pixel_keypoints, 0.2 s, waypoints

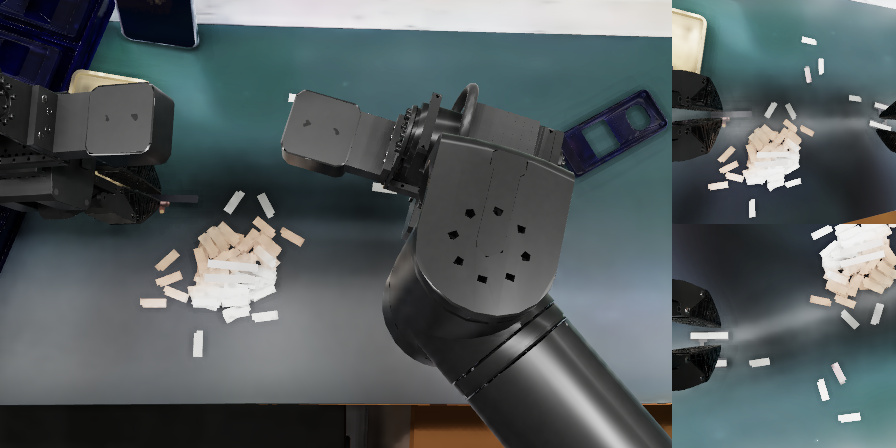R 79 3 842, -5 18 98, 29 -94 18, 17. L -160 -24 819, 37 19 91, -5 98 -19, 5. Camera 850, 5 -18 -98

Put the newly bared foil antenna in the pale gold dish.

R612465500583539500596472501 L228404499316474499318441498
